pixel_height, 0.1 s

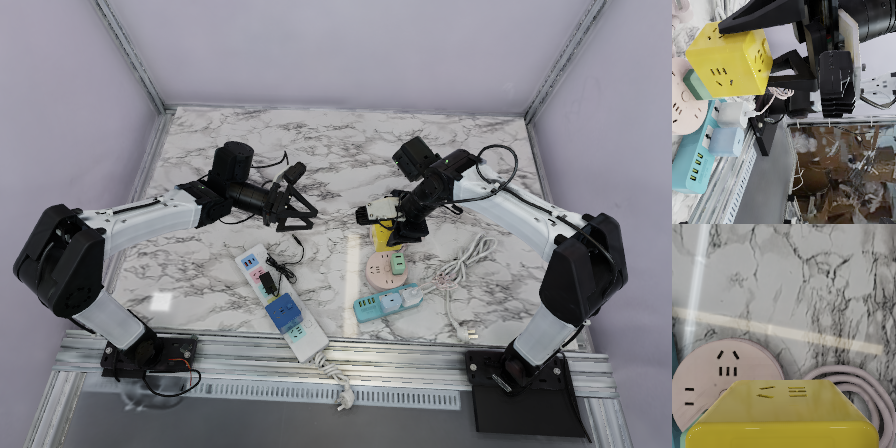R 111 737 374, -41 91 -5, -14 -1 99, 59. L -62 667 369, 94 22 -26, 18 -97 -19, 81. Camera 872, -1 88 47, 100 1 0

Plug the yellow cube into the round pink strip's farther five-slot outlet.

R390232132499501499459 L309218205500500500501
